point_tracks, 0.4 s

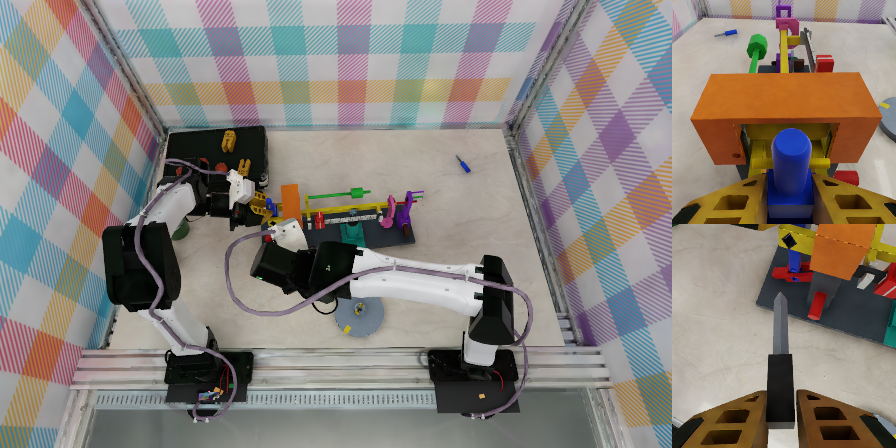R -89 83 808, -29 -8 95, 89 -40 24, 12. L -163 -36 935, 94 6 34, 13 86 -50, 20. Camera 960, -1 -50 -87
0: (305.7, 275.5, 0.694)
1: (286.1, 266.9, 0.804)
2: (300.3, 260.4, 0.812)
10: (216.6, 205.2, 0.894)
11: (268.9, 215.9, 0.925)
12: (268.2, 202.0, 0.945)

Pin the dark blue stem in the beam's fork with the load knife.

0: (285.4, 287.7, 0.754)
1: (277.1, 261.3, 0.862)
2: (285.9, 259.3, 0.865)
10: (216.6, 205.2, 0.894)
11: (268.7, 212.4, 0.930)
12: (268.4, 205.4, 0.940)
